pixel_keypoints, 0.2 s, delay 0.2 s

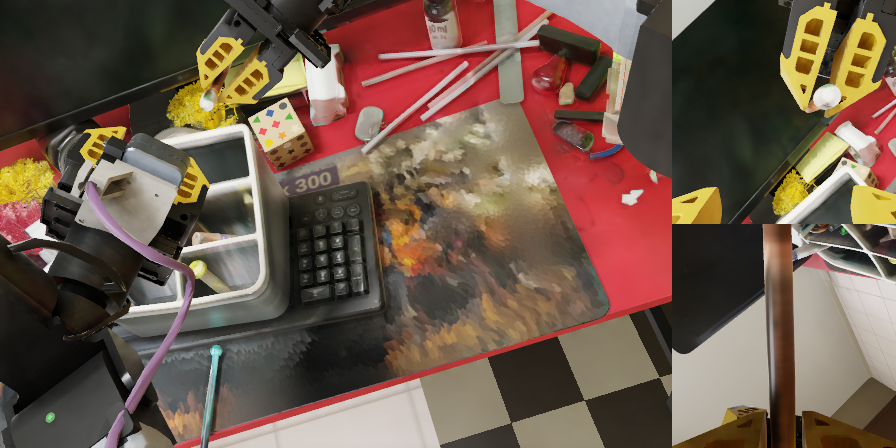R -100 -122 635, -69 65 34, 73 61 32, 10. L -147 -54 589, 24 -81 54, 89 41 21, 49. Camera 735, -26 -47 -84

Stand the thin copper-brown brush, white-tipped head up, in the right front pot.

R478139500375278502393301498 L261582495378424484296349473
